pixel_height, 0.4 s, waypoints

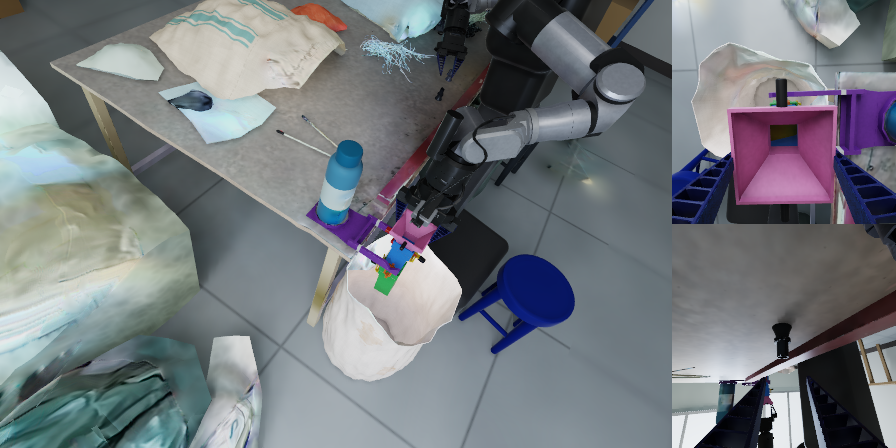R 573 783 1316, -7 72 -70, 99 -2 -12, 43. L 320 729 516, -14 96 -22, -83 1 56, 92. Camera 868, 14 81 57, 99 -17 0

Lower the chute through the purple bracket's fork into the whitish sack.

R447074085500500500499 L407243077501499500459
